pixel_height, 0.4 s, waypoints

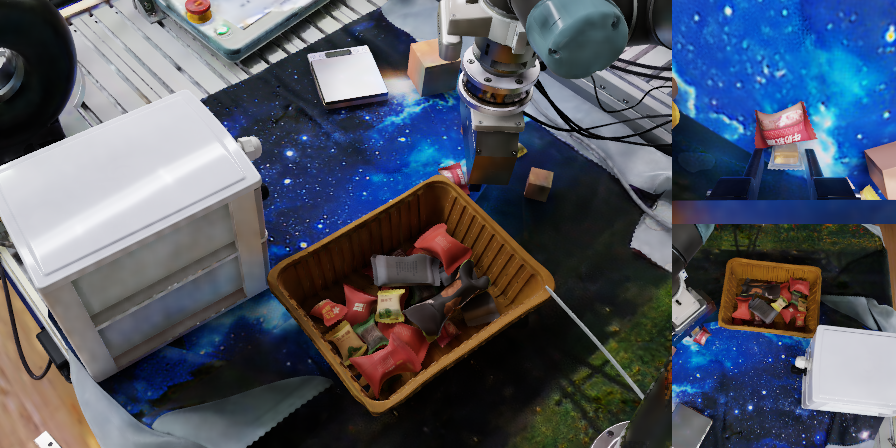R 198 706 633, -1 100 0, 6 0 100, 34. Camera 724, 1 79 61, 100 -1 0

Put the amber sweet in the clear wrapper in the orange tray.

R474174018500500500488
